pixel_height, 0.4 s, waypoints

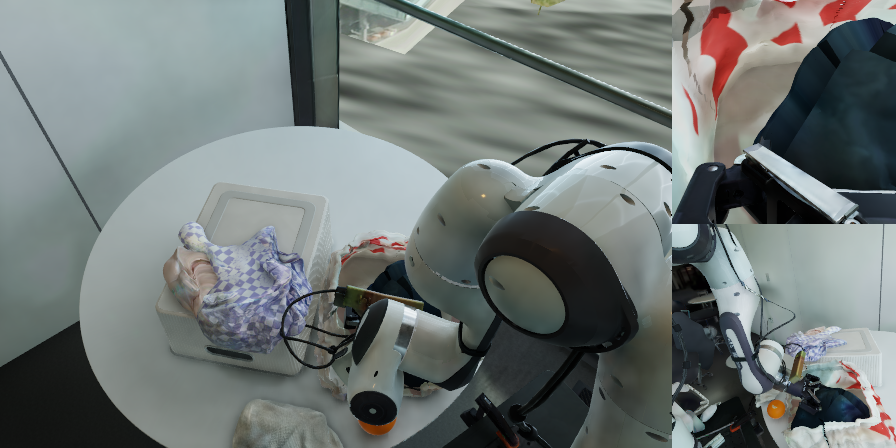R 99 898 546, 13 54 84, 97 9 -20, 88. Camera 969, 0 76 65, 100 0 0

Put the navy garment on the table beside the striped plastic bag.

R383306072499500500500
